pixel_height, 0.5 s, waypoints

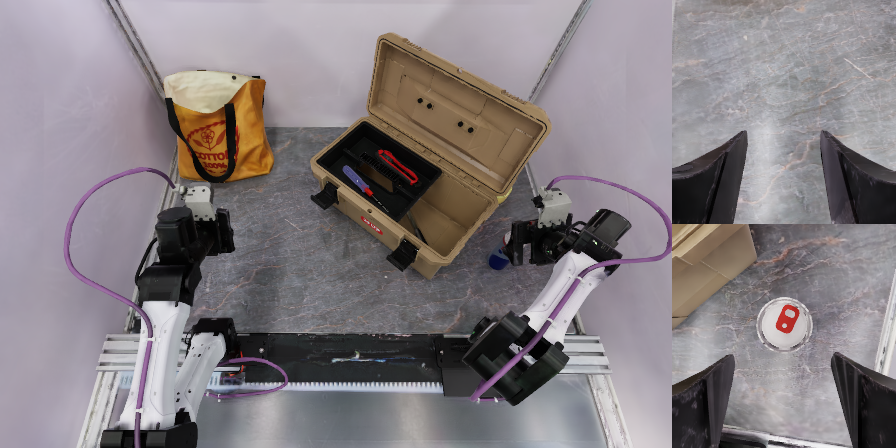R 417 790 376, -14 70 70, 98 2 19, 81. L -295 742 399, 0 55 84, 100 0 0, 56. Camera 954, -2 87 49, 100 3 0

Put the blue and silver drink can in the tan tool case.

R517244141500500500501 L217230213500500500501
